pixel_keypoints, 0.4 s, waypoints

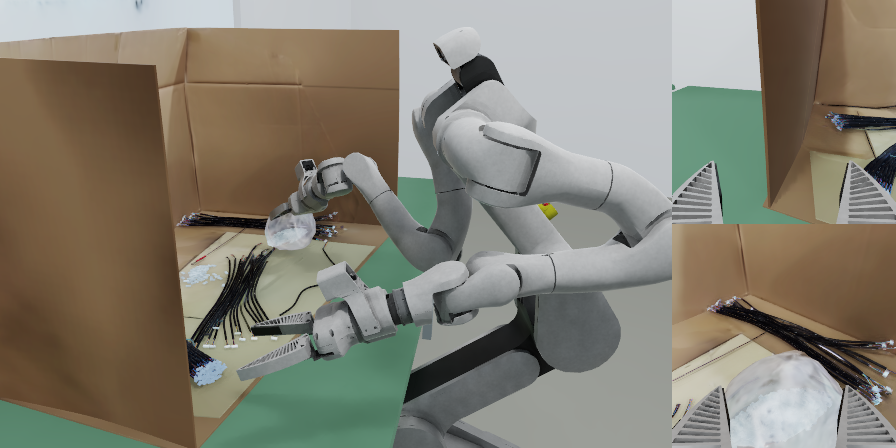R -128 -30 1798, -38 25 89, 89 -16 42, 110. L -137 205 1017, -94 30 15, 4 -35 94, 119. Base. Camera 718, 0 -94 -34

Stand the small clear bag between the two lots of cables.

R478475498449497502477489493 L485658500 B500500500
